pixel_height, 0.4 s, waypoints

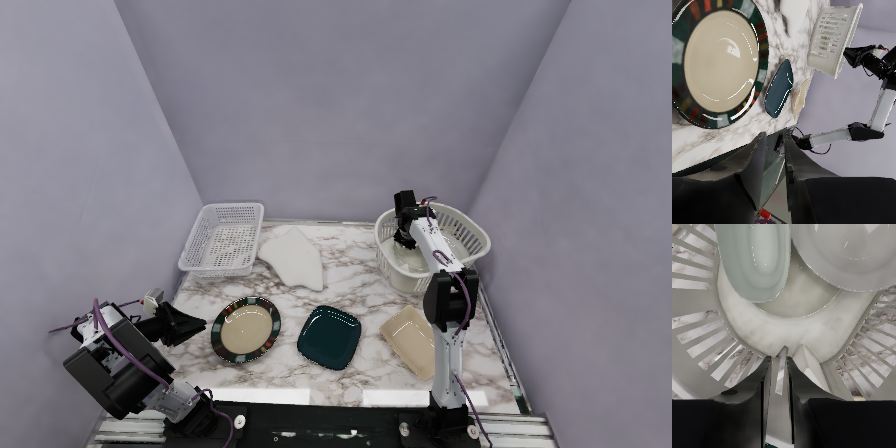R 266 737 635, 33 82 47, 78 4 -62, 15. L -362 735 337, 64 46 61, 33 -89 32, 19. Camera 902, 1 71 71, 100 -2 0

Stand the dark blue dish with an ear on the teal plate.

R408239140513520509501 L199323167500500500499
